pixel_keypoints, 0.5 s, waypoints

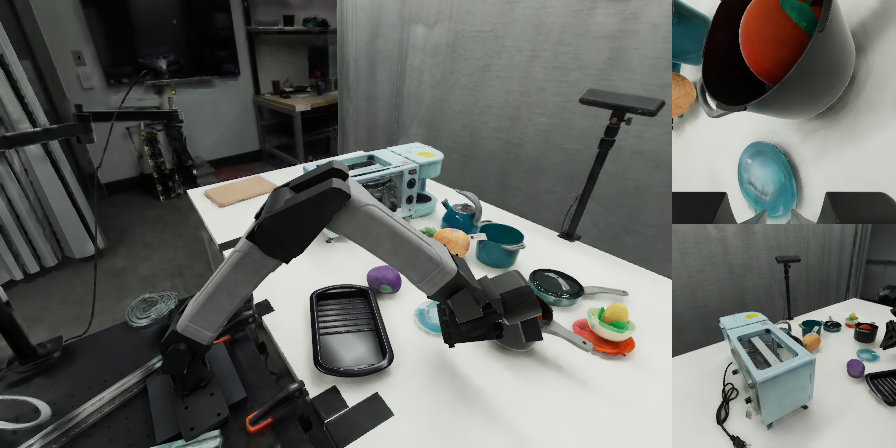R 220 200 678, 35 30 89, 10 93 -35, 21. Camera 564, -3 -87 -49

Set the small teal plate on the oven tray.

R603656530612644518617669521
